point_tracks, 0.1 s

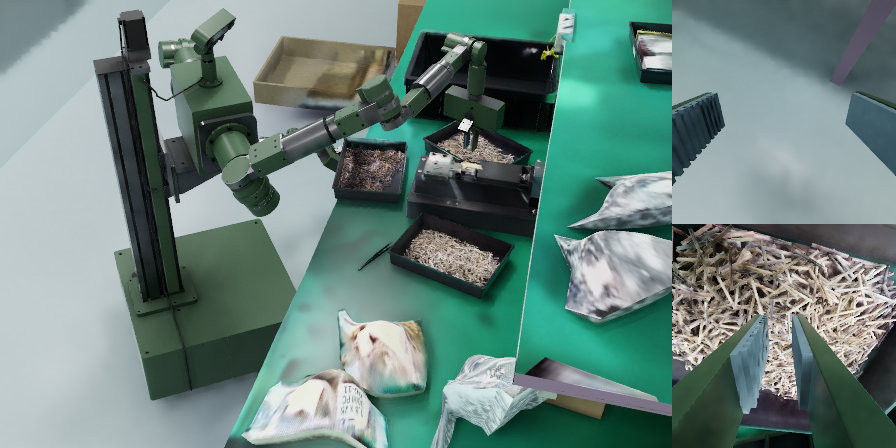R 363 -215 2257, 3 75 66, -81 -37 45, 16. L 49 -213 3111, 70 36 62, 34 59 -73, 86. Base. Head -45 30. Camera 1296, 0 -78 -63
0: (473.9, 107.1, 2.177)
1: (476.4, 146.7, 2.249)
2: (464.5, 142.3, 2.265)
10: (326.3, 153.4, 3.037)
11: (354.2, 174.5, 3.072)
12: (344.3, 159.0, 3.150)
base: (0.000, 0.000, 0.000)
head: (-0.786, 0.523)

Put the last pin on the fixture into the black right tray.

0: (475.0, 94.9, 2.153)
1: (477.4, 135.4, 2.224)
2: (465.7, 131.0, 2.241)
10: (326.3, 153.4, 3.037)
11: (354.3, 174.5, 3.072)
12: (344.3, 159.1, 3.150)
base: (0.000, 0.000, 0.001)
head: (-0.784, 0.523)
